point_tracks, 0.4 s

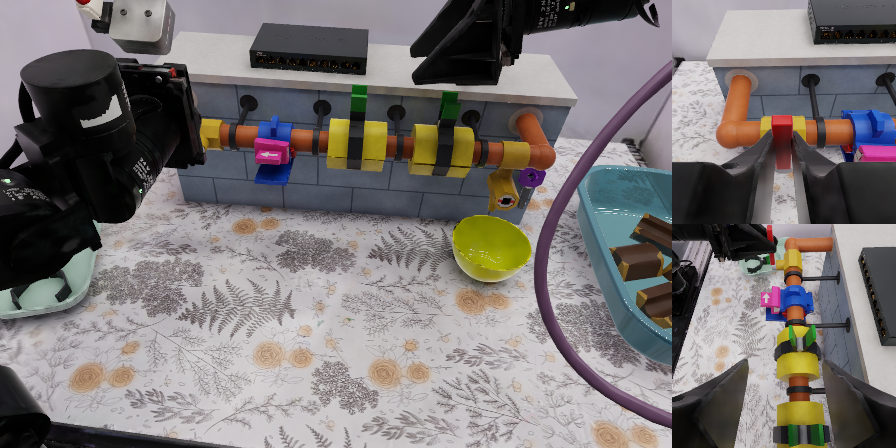R 91 -176 472, -98 9 18, 8 -67 74, 63. L -168 -125 511, 8 -68 73, 100 8 -3, 14. Camera 519, 4 -72 -69
0: (545.5, 36.7, 0.450)
1: (425.8, 72.0, 0.441)
2: (420.5, 40.2, 0.503)
10: (146.1, 176.7, 0.423)
11: (202.0, 114.1, 0.510)
12: (172.3, 111.9, 0.511)

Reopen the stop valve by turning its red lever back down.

0: (545.5, 36.6, 0.450)
1: (425.8, 72.0, 0.441)
2: (420.5, 40.0, 0.503)
10: (128.6, 194.8, 0.434)
11: (180.3, 131.0, 0.522)
12: (165.4, 135.0, 0.527)
